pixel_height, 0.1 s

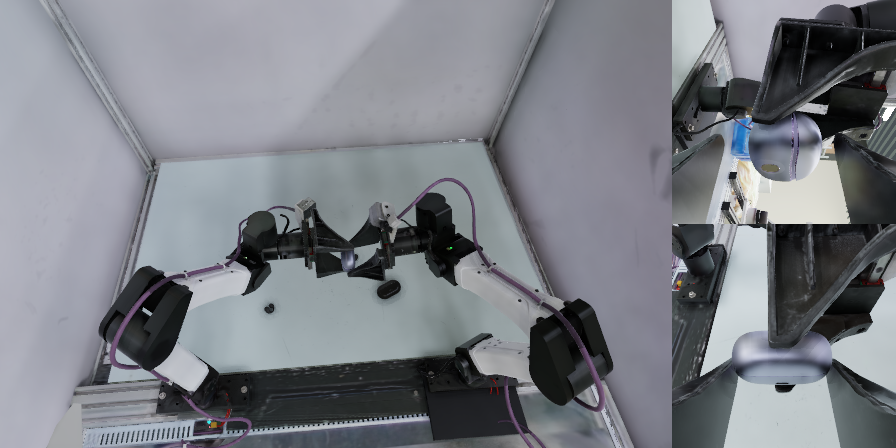R 20 729 401, -99 13 -9, -9 1 100, 64. L 9 729 408, 99 6 12, 6 -100 2, 81. Camera 956, -1 83 56, 100 2 0

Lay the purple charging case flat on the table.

R351258228501500500459 L345254233502501498499
